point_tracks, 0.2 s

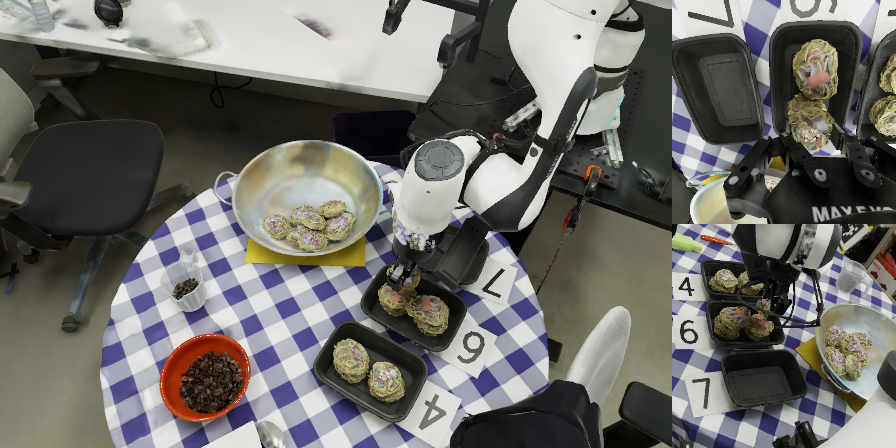R 132 102 982, -3 56 82, -54 68 -49, 53. Camera 958, 0 -60 -80
0: (413.6, 243.6, 0.883)
1: (412.6, 262.9, 0.999)
2: (394.8, 290.2, 0.964)

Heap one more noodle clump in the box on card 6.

0: (412.2, 252.9, 0.898)
1: (406.3, 278.3, 1.005)
2: (397.7, 291.6, 0.987)
